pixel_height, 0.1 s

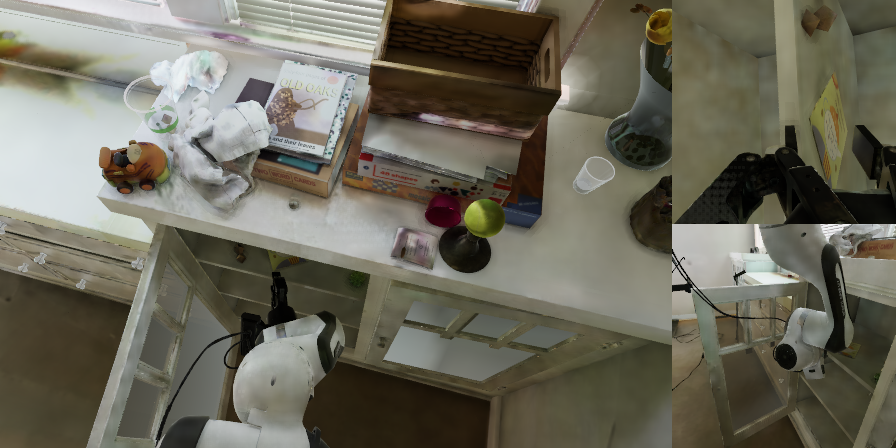R -157 1086 395, -23 38 89, 15 -89 42, 46. Camera 1112, 0 89 46, 100 0 0

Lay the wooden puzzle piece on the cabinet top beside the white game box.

R265281032488512545499
